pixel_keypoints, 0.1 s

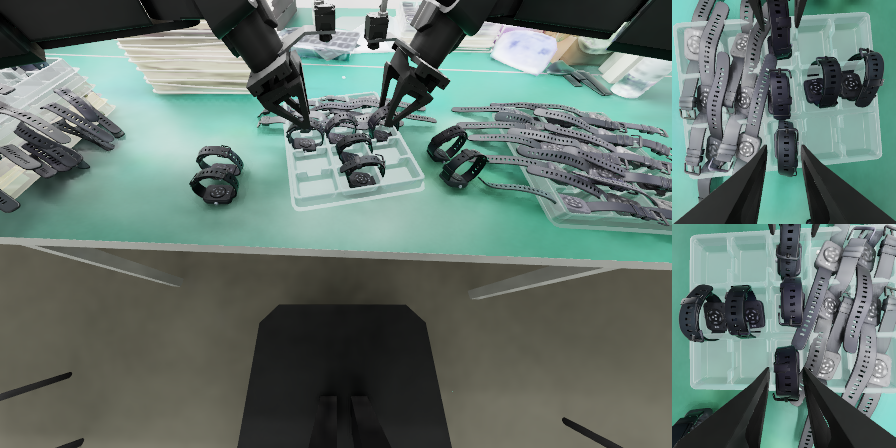R 97 -207 356, -41 54 73, -19 -84 51, 38. L -58 -193 335, 42 42 80, 10 86 -51, 38. Base. Camera 263, 0 -49 -87

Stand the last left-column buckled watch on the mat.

R600221511556354507545327513 L419220516470356512469326516 B500500500
